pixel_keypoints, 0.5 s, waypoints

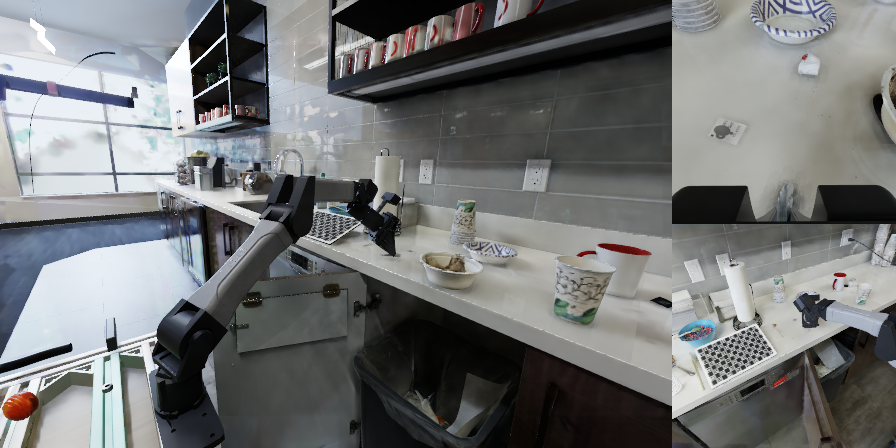R 172 89 850, 79 58 20, 12 18 -98, 10. Camera 290, 2 -98 -22

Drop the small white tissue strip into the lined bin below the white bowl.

R520490466550522463552525474
